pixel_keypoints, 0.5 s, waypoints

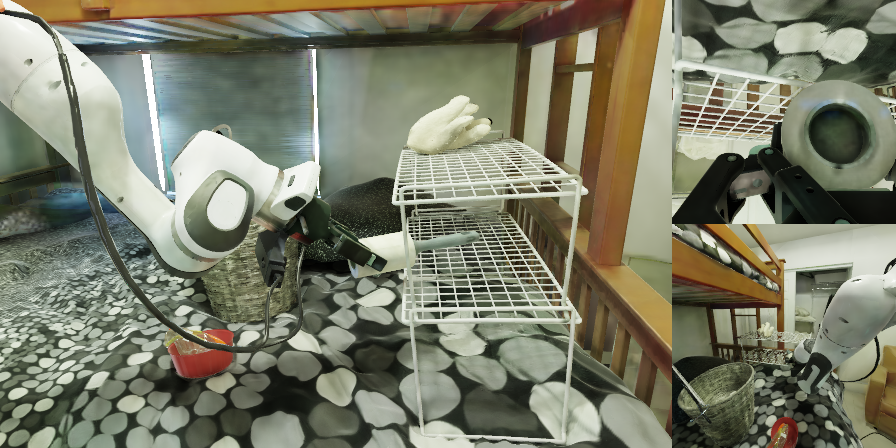R 63 56 783, 79 47 38, -27 -28 92, 63. Camera 506, -2 -95 -30

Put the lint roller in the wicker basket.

R433397594473467659471444595
